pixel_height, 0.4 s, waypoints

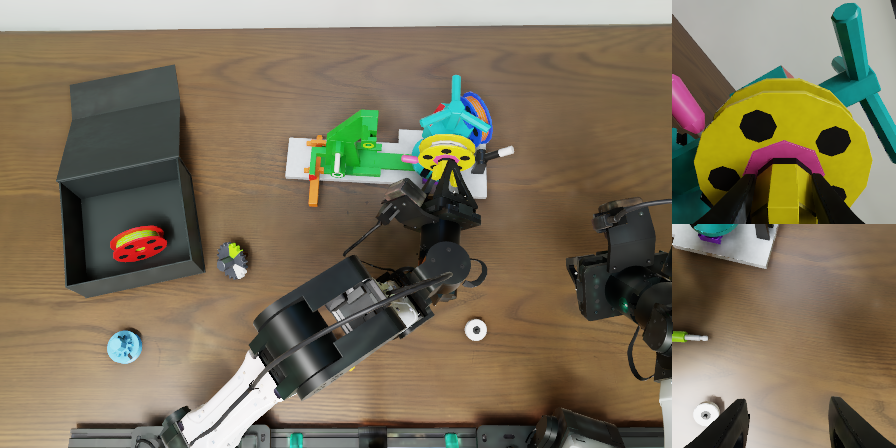R 310 704 192, -12 82 56, 98 1 19, 38. L 153 779 357, 12 -2 99, 52 -85 -8, 25. Camera 915, -2 94 33, 100 2 0

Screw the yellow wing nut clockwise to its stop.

R587262211500500500501 L445169136502499520475
